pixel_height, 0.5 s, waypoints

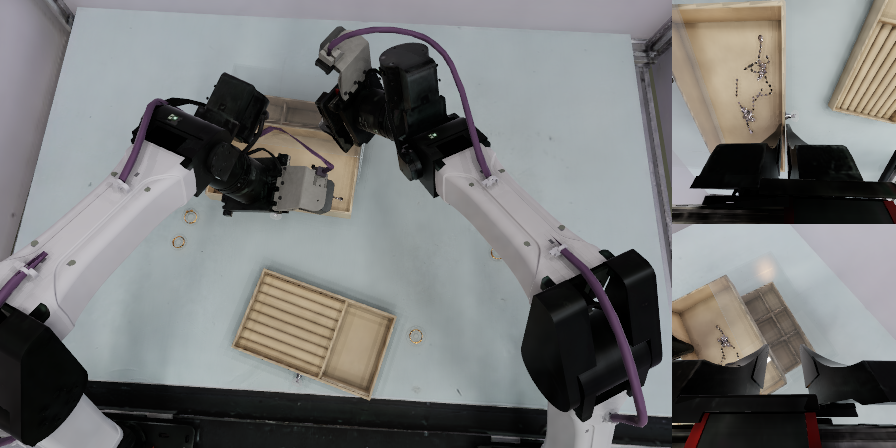R -4 629 364, -67 50 55, 63 -2 78, 50. L -109 658 226, 40 92 1, -13 7 -99, 4. Camera 753, 0 96 28, 100 0 0

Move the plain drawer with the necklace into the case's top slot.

R339126096492501495499 L269203096494501500496
